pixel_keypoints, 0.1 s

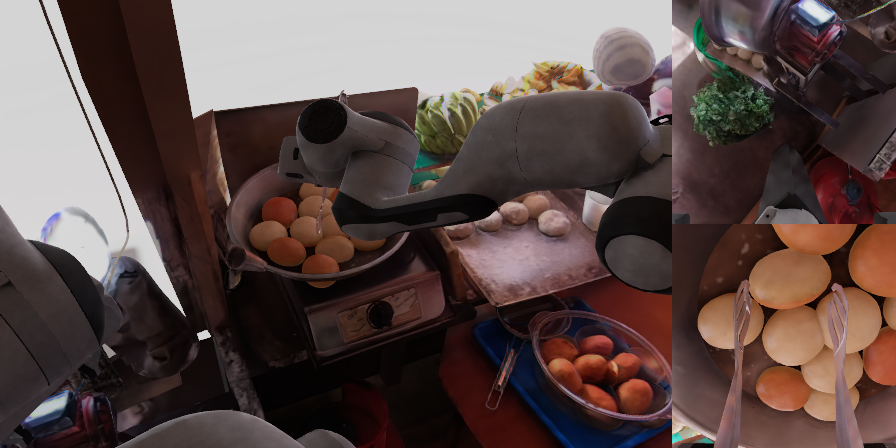R 4 -76 1080, 8 24 97, -99 -10 10, 56. L -307 195 640, 1 74 68, 50 -59 64, 78. Camera 983, 0 -74 -67

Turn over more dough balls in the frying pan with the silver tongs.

R498405500522440500485434500
